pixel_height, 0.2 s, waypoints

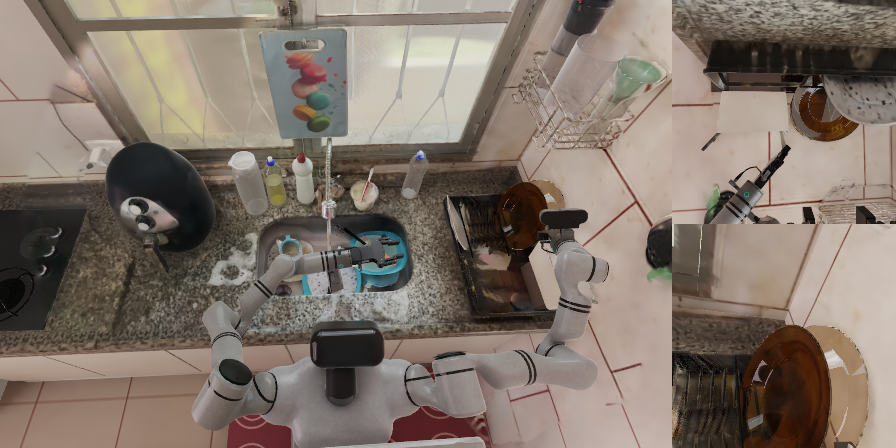R 634 911 544, 33 66 68, 94 -33 -13, 2. L 177 924 486, 98 0 18, -18 1 98, 40. Camera 1150, 0 85 53, 100 0 0

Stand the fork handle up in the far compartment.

R549232231500500500498 L396250227500500500501
